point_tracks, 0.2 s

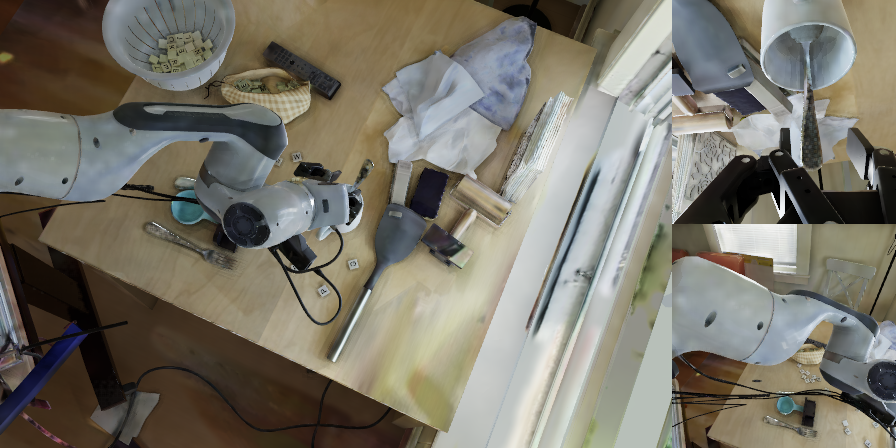R 18 -71 1300, 44 -22 87, -71 -68 18, 48. Camera 1395, 1 -29 -96
0: (315.7, 197.5, 1.195)
1: (358.8, 197.7, 1.293)
2: (332.8, 172.9, 1.306)

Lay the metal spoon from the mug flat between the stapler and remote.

0: (317.2, 198.4, 1.196)
1: (361.4, 198.2, 1.293)
2: (335.2, 173.5, 1.306)
